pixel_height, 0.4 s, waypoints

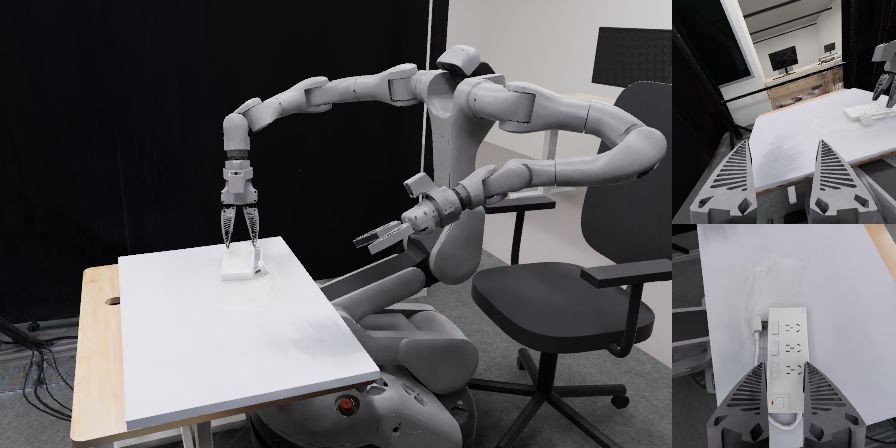R -275 642 1601, 3 96 -27, -100 0 -9, 67. L 68 516 1271, -89 35 -30, -21 27 94, 119. Camera 701, 0 34 94, 100 0 0

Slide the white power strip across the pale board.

R240248041501500500537
